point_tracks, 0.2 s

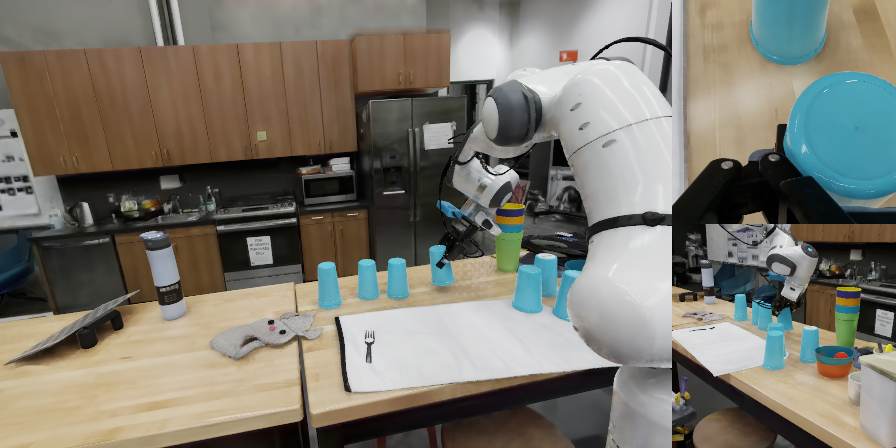R 325 120 1036, -54 80 26, 7 -26 96, 57. Camera 494, -9 -97 -25
0: (461.4, 231.7, 1.006)
1: (440.5, 266.3, 0.999)
2: (434.8, 257.3, 1.074)

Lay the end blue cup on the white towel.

0: (461.0, 227.7, 1.008)
1: (438.9, 260.0, 1.020)
2: (436.3, 255.9, 1.056)
